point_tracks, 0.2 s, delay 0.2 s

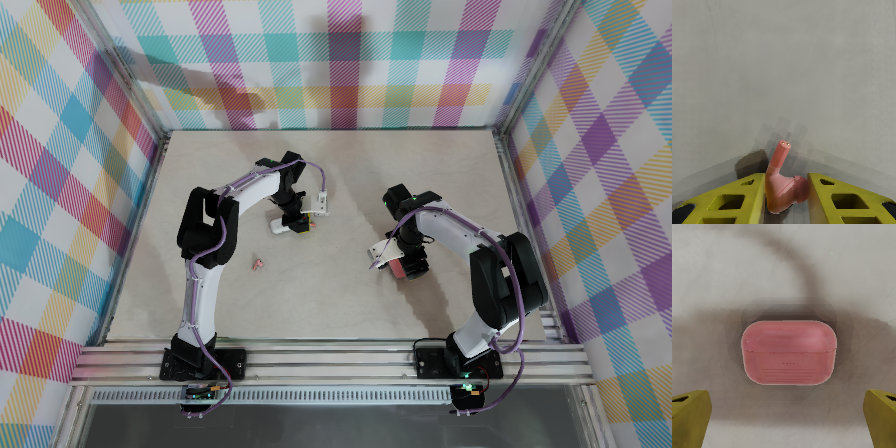R 177 93 964, 2 51 86, -36 -80 48, 75. L -85 2 1071, 36 53 77, 0 82 -57, 20. Camera 942, -1 -50 -87
0: (411.0, 237.4, 0.861)
1: (412.2, 275.2, 0.941)
2: (395.9, 244.4, 0.987)
10: (287.8, 200.5, 0.979)
11: (306.3, 230.3, 1.060)
12: (307.0, 219.0, 1.083)

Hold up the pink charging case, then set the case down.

0: (408.6, 242.6, 0.886)
1: (410.0, 279.0, 0.966)
2: (394.2, 248.5, 1.013)
10: (287.0, 201.7, 0.980)
11: (306.1, 230.7, 1.061)
12: (307.0, 220.2, 1.082)
